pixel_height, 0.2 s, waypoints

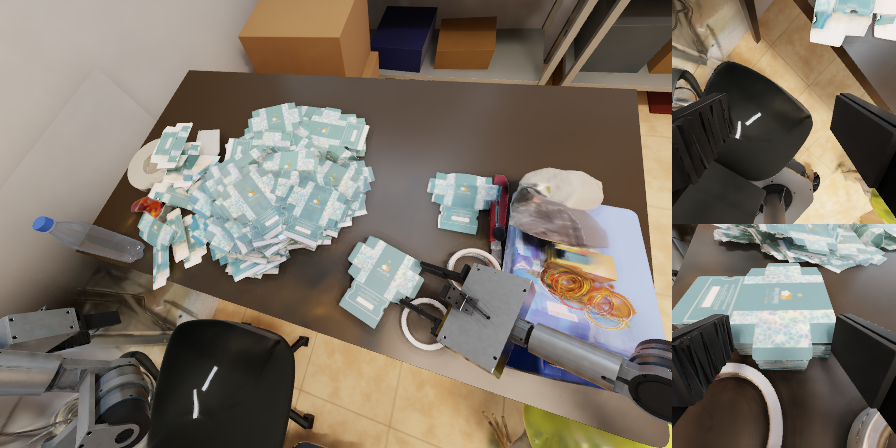R 60 526 76, -72 52 47, 55 0 84, 71. L -587 474 2, 3 98 20, 89 -12 44, 72. Camera 579, -17 91 37, 98 19 0

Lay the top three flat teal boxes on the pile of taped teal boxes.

R419287051500500500501
